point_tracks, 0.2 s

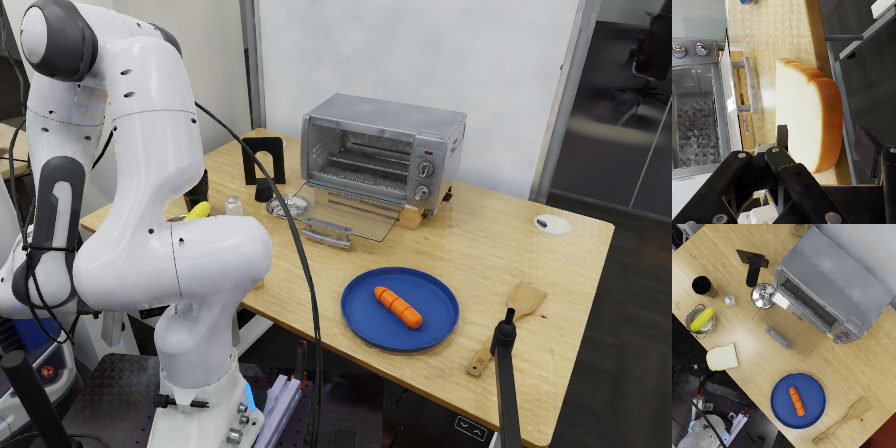R -313 134 1065, 84 2 54, -28 87 41, 56. Camera 736, 0 -83 -56
0: (129.7, 289.5, 1.001)
1: (192.4, 271.9, 1.050)
2: (186.8, 300.9, 1.081)

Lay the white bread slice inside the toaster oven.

0: (140.0, 290.8, 1.010)
1: (201.9, 274.6, 1.060)
2: (195.3, 303.0, 1.090)
